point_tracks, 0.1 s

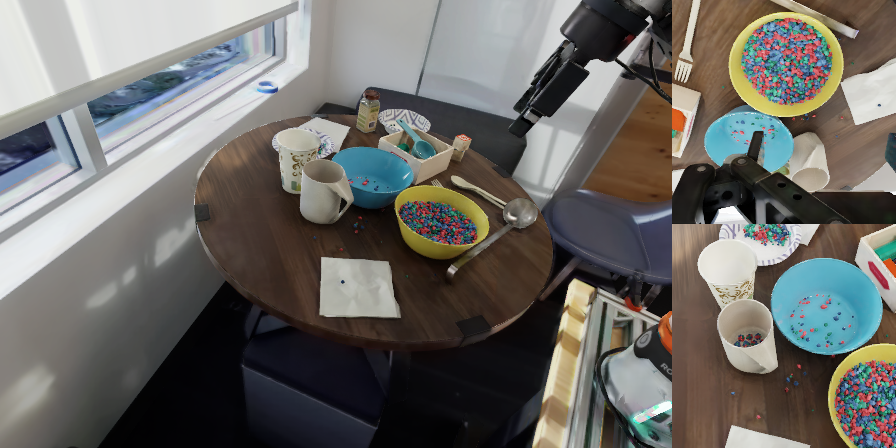R 256 -141 522, -37 64 68, -42 54 -73, 88. Camera 471, 12 -75 -65
0: (587.0, 41.9, 0.441)
1: (518.9, 112.1, 0.561)
2: (514.0, 138.2, 0.483)

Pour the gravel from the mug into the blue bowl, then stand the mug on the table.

0: (527.7, 63.2, 0.453)
1: (471.2, 121.4, 0.577)
2: (447.9, 144.5, 0.503)
